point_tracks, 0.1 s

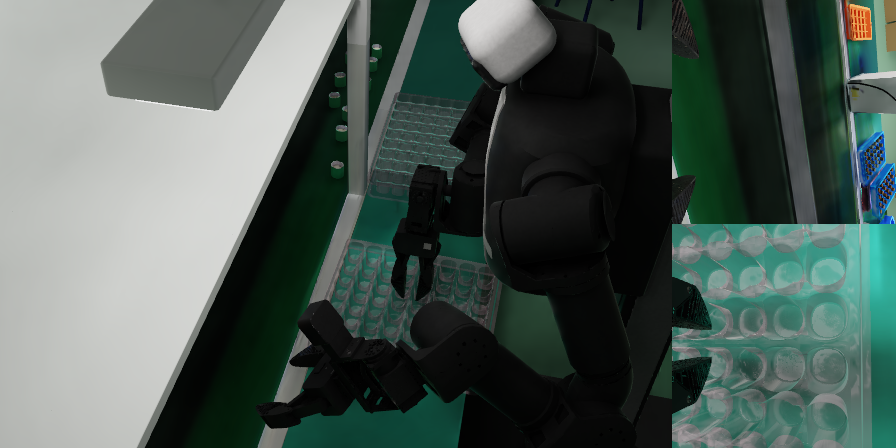R 149 141 1675, -5 83 56, 96 18 -19, 23. L -99 247 1279, -71 17 69, 48 -59 64, 92. Camera 1271, 0 -74 -67
0: (416.4, 245.5, 1.609)
1: (400.1, 292.3, 1.679)
2: (420.9, 296.5, 1.671)
10: (326.2, 382.5, 1.197)
11: (290.6, 360.0, 1.316)
12: (251.3, 412.8, 1.243)

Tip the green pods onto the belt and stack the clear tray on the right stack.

0: (416.4, 247.9, 1.613)
1: (400.3, 294.5, 1.683)
2: (420.9, 298.7, 1.675)
